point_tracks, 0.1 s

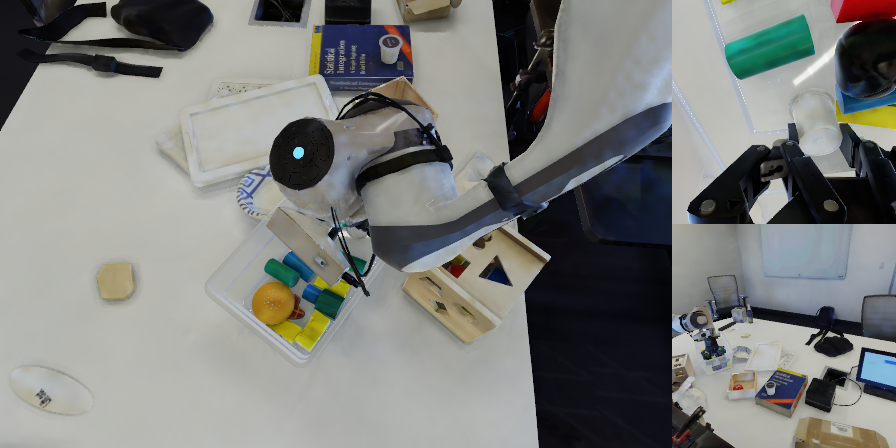R 42 -10 677, 22 17 96, -71 -64 28, 41. Camera 647, -1 -45 -89
0: (346.3, 203.9, 0.562)
1: (371.4, 229.5, 0.669)
2: (347.0, 208.2, 0.686)

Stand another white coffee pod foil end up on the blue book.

0: (345.6, 204.4, 0.564)
1: (361.5, 222.4, 0.677)
2: (353.1, 215.1, 0.683)
